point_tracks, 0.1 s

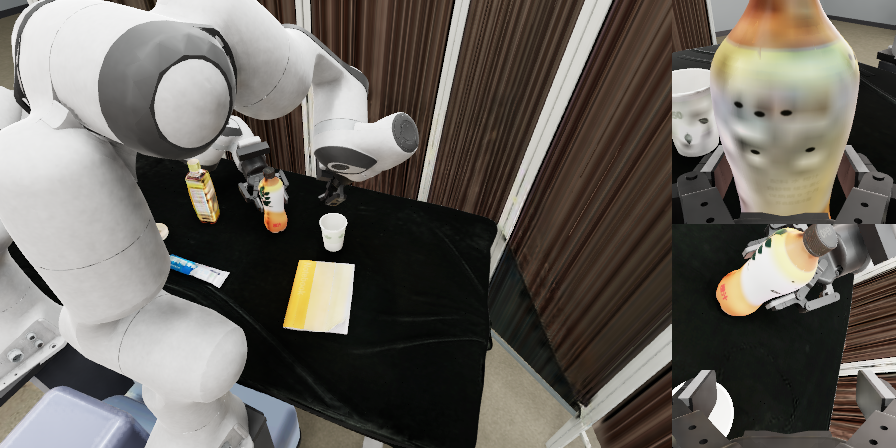R -30 -110 940, -46 14 88, 2 -99 16, 85. L -178 -60 1084, 47 78 -42, -87 33 -36, 63. Camera 792, 0 -73 -68
0: (347.3, 166.0, 0.834)
1: (323.1, 200.1, 0.931)
2: (324.1, 158.8, 0.948)
10: (256.9, 172.1, 1.134)
11: (259.2, 207.4, 1.069)
12: (286.6, 198.1, 1.099)

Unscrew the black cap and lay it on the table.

0: (323.3, 133.3, 0.814)
1: (317.1, 179.2, 0.911)
2: (298.5, 141.7, 0.928)
10: (256.4, 172.5, 1.136)
11: (265.3, 205.8, 1.079)
12: (279.6, 201.0, 1.094)
